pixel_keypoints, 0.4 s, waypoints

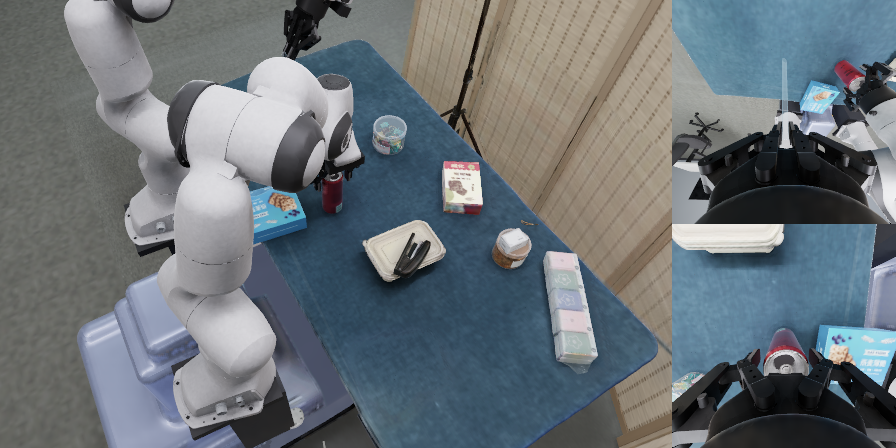R -8 -110 1328, -1 57 82, -91 34 -25, 76. L -112 -425 1257, -46 72 52, 57 68 -45, 11. Camera 1141, 0 -57 -82

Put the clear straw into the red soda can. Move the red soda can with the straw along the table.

R494363454510405457478422458 L496186510490264478479259472
